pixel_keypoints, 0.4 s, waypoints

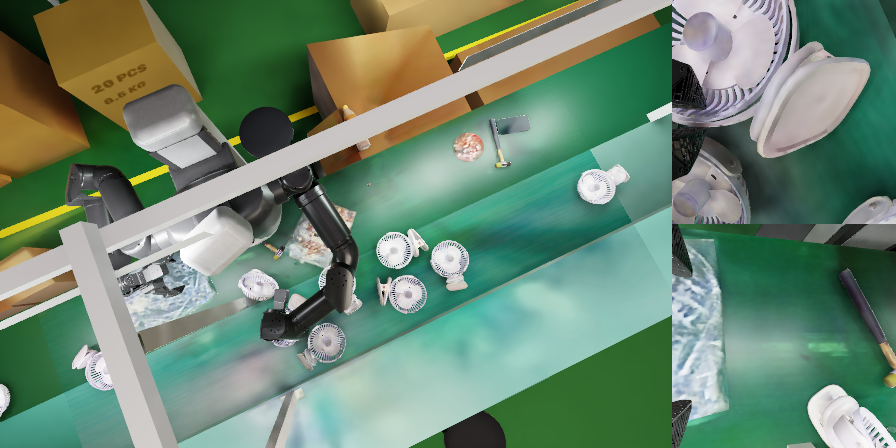R -582 186 1246, 31 -2 95, 42 90 -12, 92. L -147 417 1313, 28 32 90, 96 -4 -29, 13. Camera 1441, 0 -13 -99

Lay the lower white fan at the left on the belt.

R320582500 L451654509468656507458655510
